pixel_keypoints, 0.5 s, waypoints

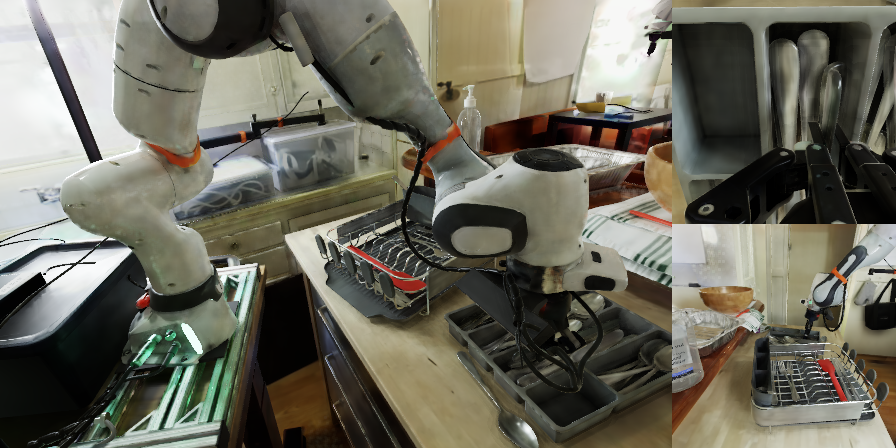R 335 210 544, 27 84 48, -32 -39 86, 7. Camera 507, -11 -90 -43

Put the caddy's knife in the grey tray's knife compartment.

R701613491708697497697685486
